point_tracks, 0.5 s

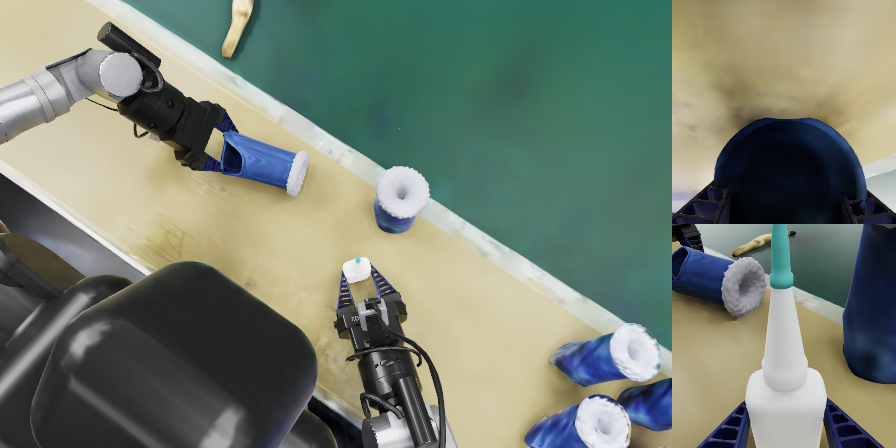R 39 85 987, -26 -84 47, 96 -27 6, 48. L -195 -130 1063, 55 37 75, 30 -92 23, 60. Camera 1029, -1 -24 -97
0: (377.9, 335.2, 0.930)
1: (339.4, 277.1, 0.985)
2: (376.0, 266.8, 0.989)
10: (187.1, 124.3, 0.974)
11: (241.4, 137.4, 1.073)
12: (226.9, 174.9, 1.054)

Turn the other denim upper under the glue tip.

0: (377.5, 334.9, 0.930)
1: (351.0, 273.5, 0.986)
2: (363.7, 269.9, 0.987)
10: (185.8, 125.4, 0.977)
11: (236.1, 147.8, 1.072)
12: (229.1, 166.1, 1.063)
